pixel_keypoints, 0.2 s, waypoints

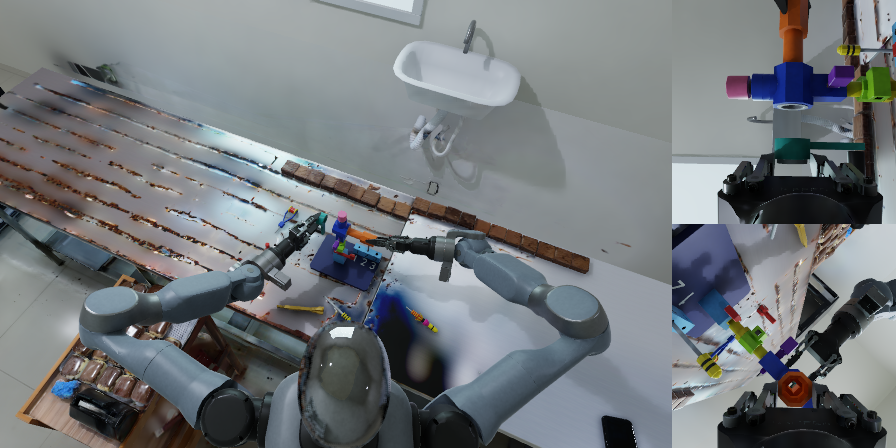R 103 49 1220, -96 -11 27, -28 13 -95, 34. L -54 -16 1260, 65 -62 44, -2 57 82, 38. Camera 1229, 2 -56 -83

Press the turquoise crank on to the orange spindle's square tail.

R573531501535522496532524506 L456529500483498496483486504
